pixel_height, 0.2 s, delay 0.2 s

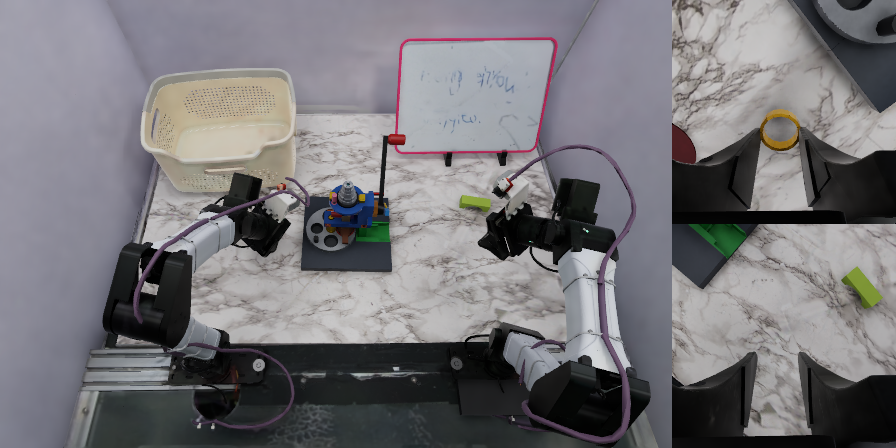R 332 762 405, -48 67 57, 76 -1 65, 41. L -159 896 456, 34 86 37, 74 0 -68, 38. Camera 940, 1 87 49, 100 -1 0

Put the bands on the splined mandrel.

R490235177500500500501 L269241044500500499497
